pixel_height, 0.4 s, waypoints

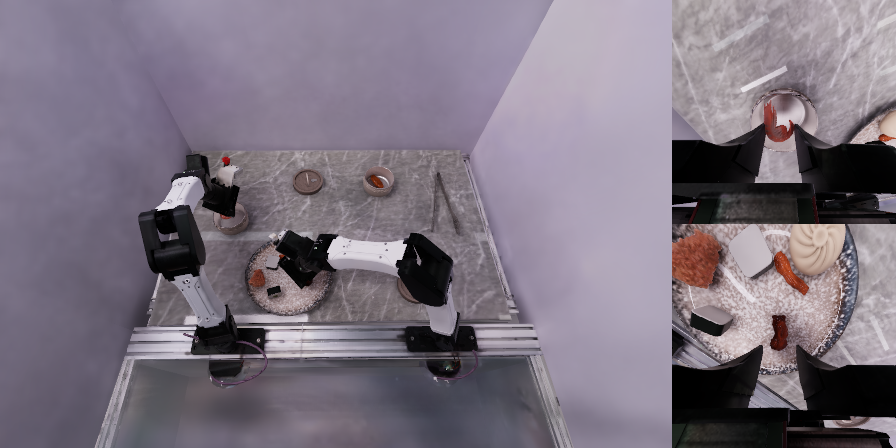R -77 896 362, -33 90 29, 65 -1 76, 53. L -350 881 582, 18 89 41, 91 0 -40, 44. Camera 954, 2 86 52, 100 -2 0

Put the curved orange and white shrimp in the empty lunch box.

R304277025501500503499 L231215040501500500514
